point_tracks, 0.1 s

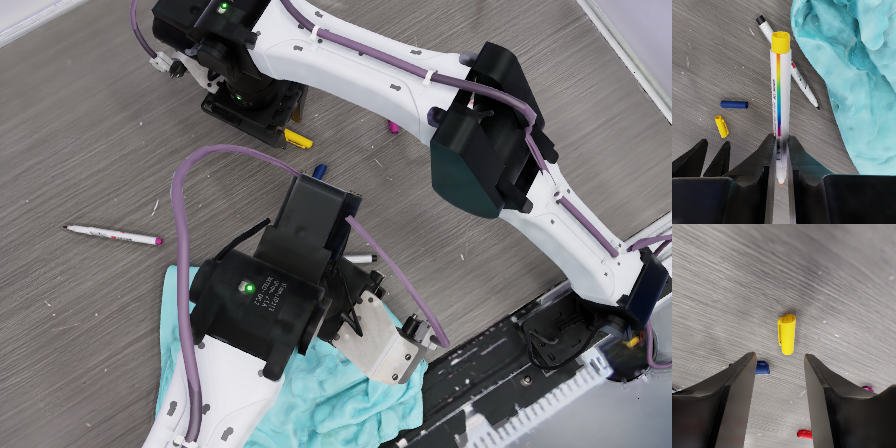R -68 -127 749, -5 16 99, 44 -88 17, 38. L -17 48 621, 31 8 95, -53 84 10, 9. Camera 759, 0 -19 -98
0: (280.0, 91.6, 0.631)
1: (273.9, 146.0, 0.744)
2: (293.9, 108.6, 0.754)
10: (275.3, 267.5, 0.507)
11: (313.3, 278.9, 0.623)
12: (327.1, 256.9, 0.620)

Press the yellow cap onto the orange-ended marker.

0: (281.2, 95.6, 0.653)
1: (278.7, 150.3, 0.765)
2: (297.4, 113.6, 0.776)
10: (275.3, 267.5, 0.507)
11: (315.4, 275.6, 0.622)
12: (325.0, 260.3, 0.620)
